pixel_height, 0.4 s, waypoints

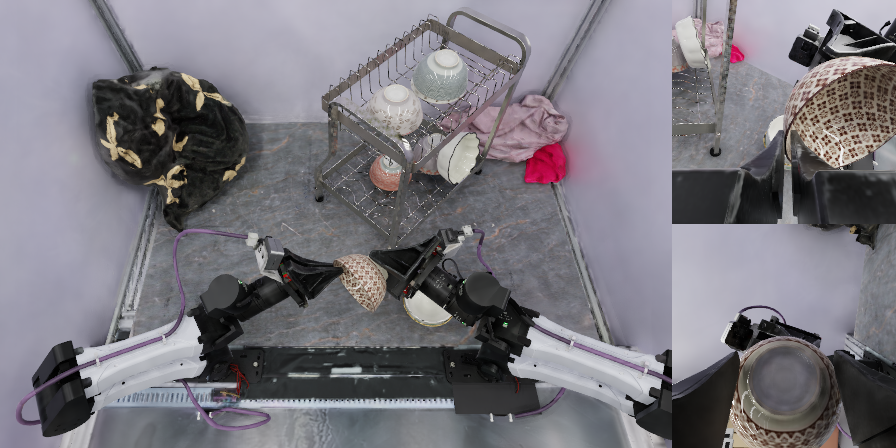R 57 687 310, -76 -6 65, -1 100 7, 77. L -24 702 304, 88 -22 42, 34 -33 -88, 4. Camera 954, -3 87 50, 100 3 0

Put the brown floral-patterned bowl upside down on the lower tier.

R376261271502500500501 L334267254500500500496
